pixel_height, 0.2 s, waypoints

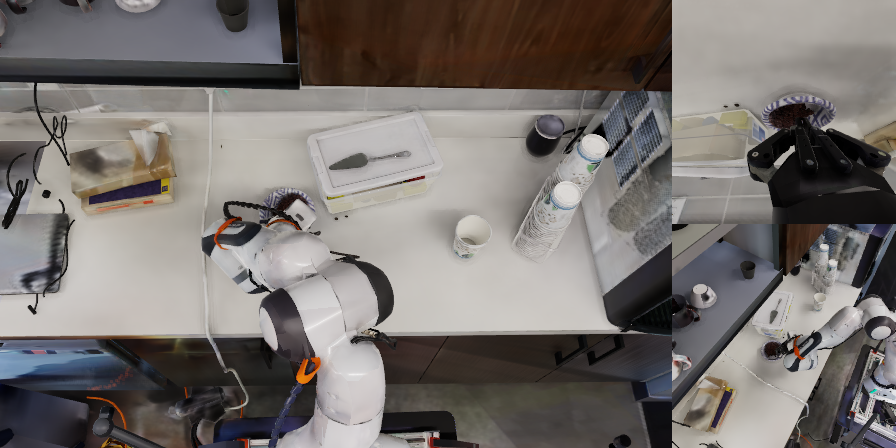R -131 1321 684, -3 79 61, -100 -1 -4, 7. Camera 1384, 0 89 45, 100 0 0

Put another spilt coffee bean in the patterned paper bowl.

R288210048504505500493
